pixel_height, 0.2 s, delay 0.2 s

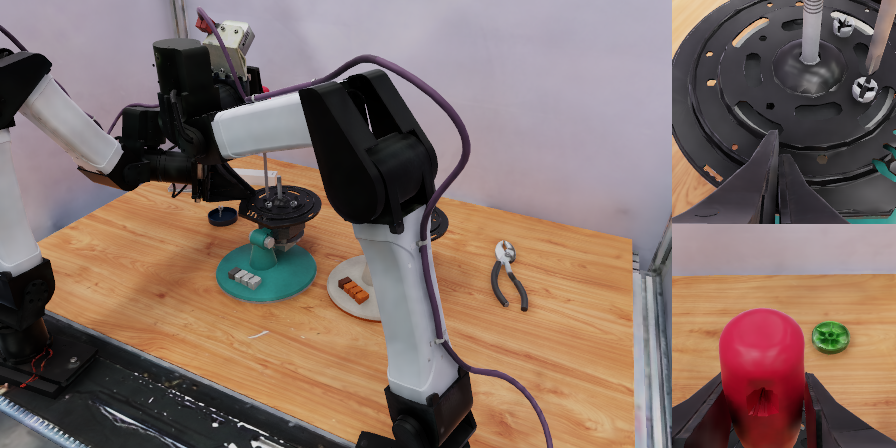R -117 272 795, 45 1 89, 89 1 -45, 28. L -164 439 831, 99 13 5, 5 2 -100, 0. Camera 585, 0 52 85, 100 -1 0

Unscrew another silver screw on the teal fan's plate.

R262113308499500499472 L245191146500500500500
